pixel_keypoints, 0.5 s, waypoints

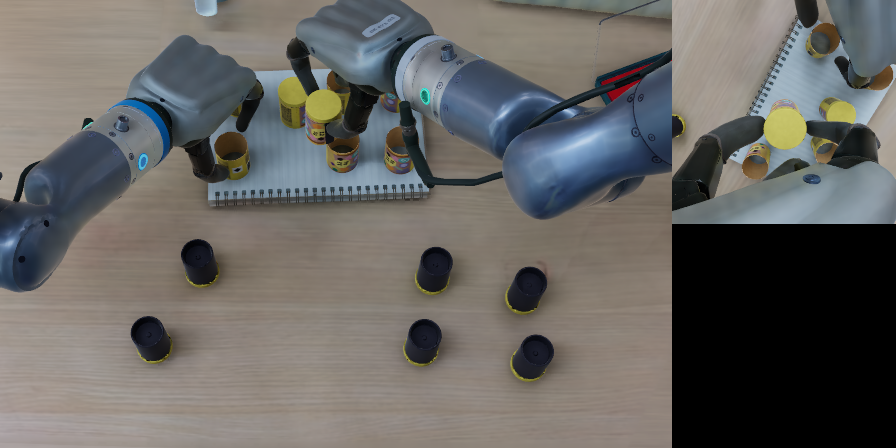R -10 -99 886, -21 51 84, -51 -79 35, 30, tips 15 57 144, 12 122 144, 1 82 87, -17 76 79, -36 79 73. L -98 -71 946, 34 49 80, 34 -86 39, 42, tips 12 47 144, 14 126 144, 21 79 98, 37 78 84, 54 84 80. Camera 879, 1 -41 -91

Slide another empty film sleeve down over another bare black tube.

R519195500501360501476303499t500500500 L335262491405349489386415494t500505501i501495499r500500500
